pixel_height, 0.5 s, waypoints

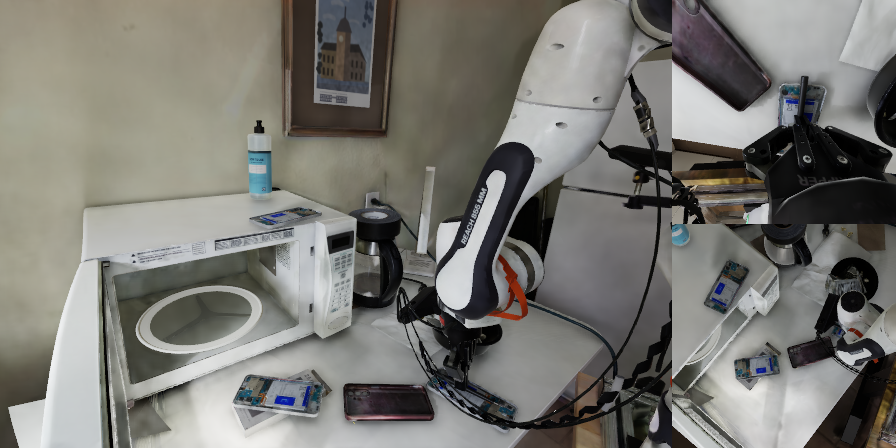R 275 498 548, 12 99 -8, 63 -1 78, 10. Camera 524, 1 29 96, 100 -4 0

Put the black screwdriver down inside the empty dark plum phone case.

R444370075499454501490
